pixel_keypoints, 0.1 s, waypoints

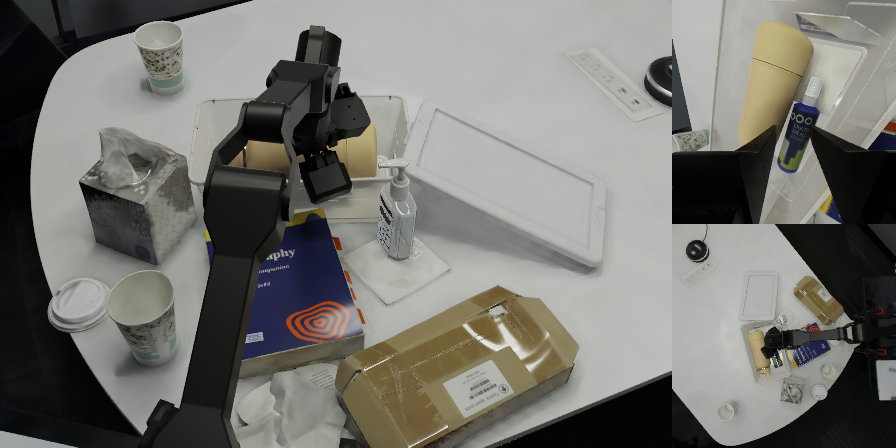R -40 -103 1197, -2 26 96, 36 90 -24, 37. Camera 922, 0 -68 -73

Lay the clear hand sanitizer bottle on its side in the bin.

R472344488466362490481420488
